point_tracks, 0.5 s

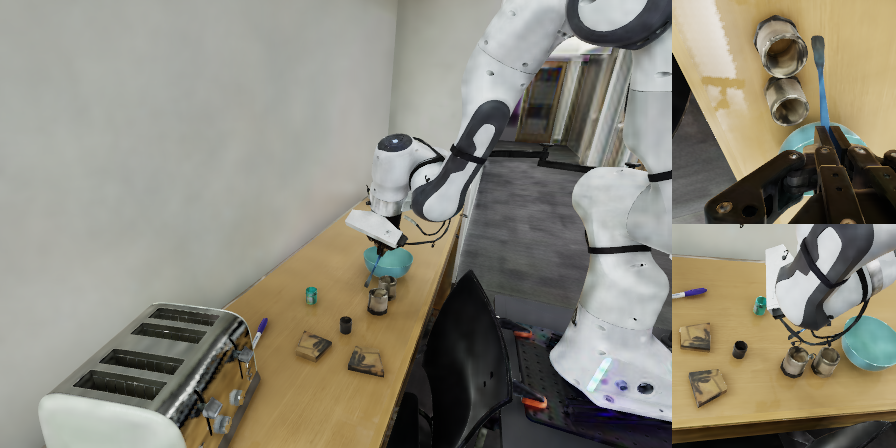R 125 73 970, 1 71 70, -82 -40 41, 7. Camera 607, 2 -93 -37
0: (385.4, 219.2, 0.885)
1: (385.8, 252.7, 0.964)
2: (377.3, 248.5, 0.975)

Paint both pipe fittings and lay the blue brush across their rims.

0: (380.0, 216.7, 0.877)
1: (382.2, 250.6, 0.955)
2: (375.7, 247.7, 0.964)
